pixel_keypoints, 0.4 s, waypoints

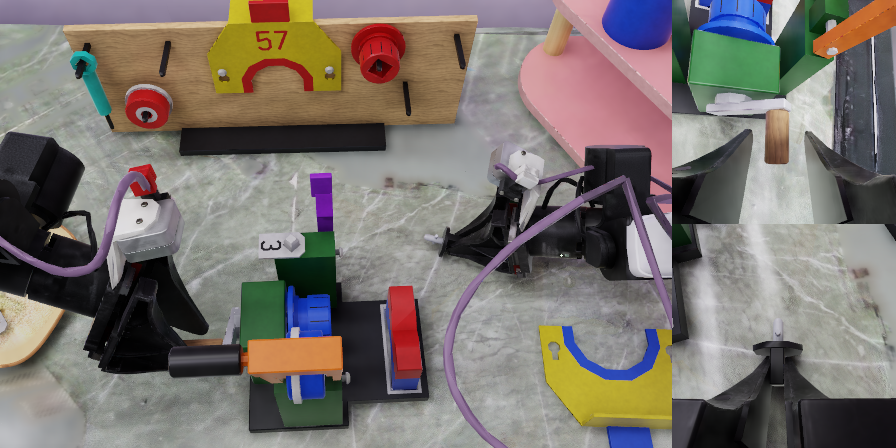R 147 23 779, -91 -5 40, 26 -82 50, 10. L -133 108 594, 89 34 31, 4 63 -78, 44. Camera 706, -1 -51 -86

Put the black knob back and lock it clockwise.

R731522470622524476626503470 L226615500353717497362633503
